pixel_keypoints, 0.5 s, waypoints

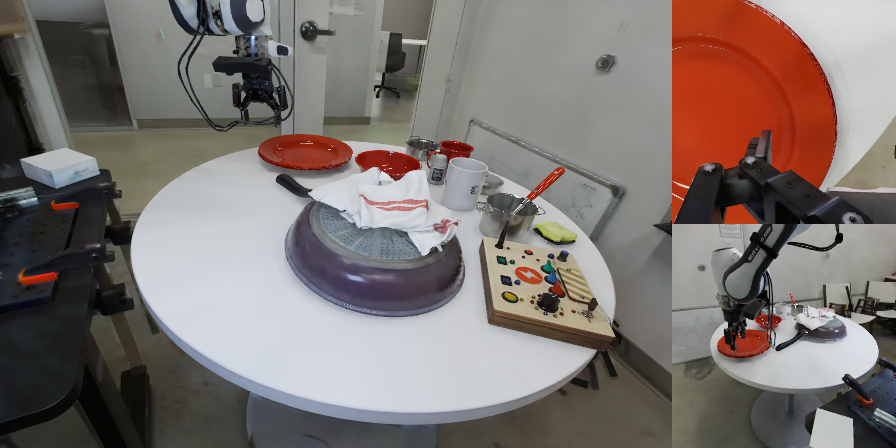R -198 -263 950, -1 87 50, -96 -15 24, 88. Camera 365, 7 -85 -52

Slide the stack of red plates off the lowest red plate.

R426292520450363522413360517
